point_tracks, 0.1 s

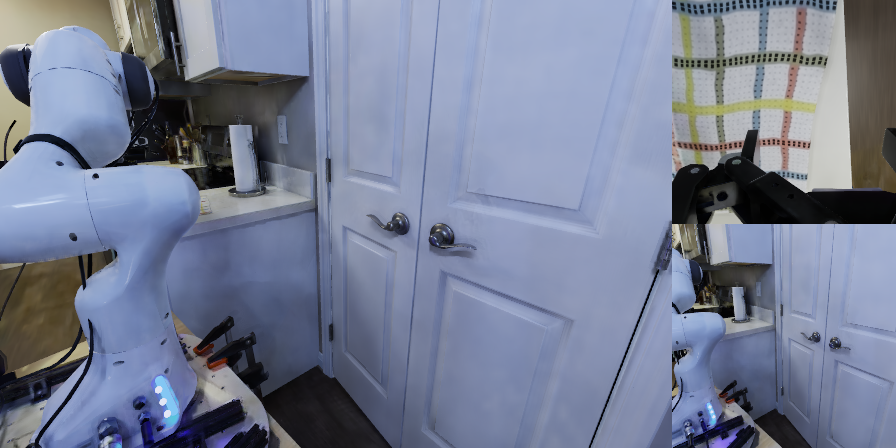R -728 -101 1070, -4 91 42, -89 16 -43, 88. Camera 330, -1 -94 -34
0: (124.0, 162.4, 1.019)
1: (150.0, 194.0, 1.093)
2: (114.4, 197.6, 1.046)

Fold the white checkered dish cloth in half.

0: (124.6, 162.7, 1.021)
1: (150.6, 194.1, 1.095)
2: (115.1, 197.8, 1.049)
